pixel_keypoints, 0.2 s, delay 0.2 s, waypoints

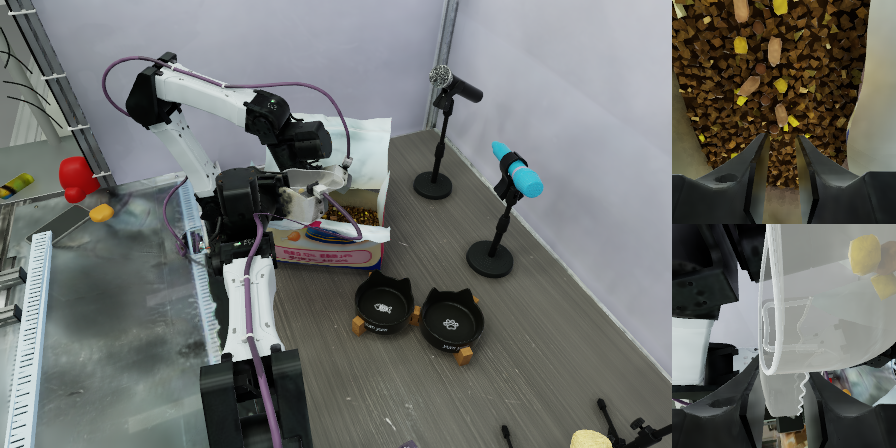R -150 -85 819, 14 -57 81, 12 82 55, 27. L -84 -28 1011, 31 69 66, -12 71 -69, 18. Camera 843, 0 -70 -72

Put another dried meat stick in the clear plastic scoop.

R398485501418423509420437491 L446433518465499518468485513
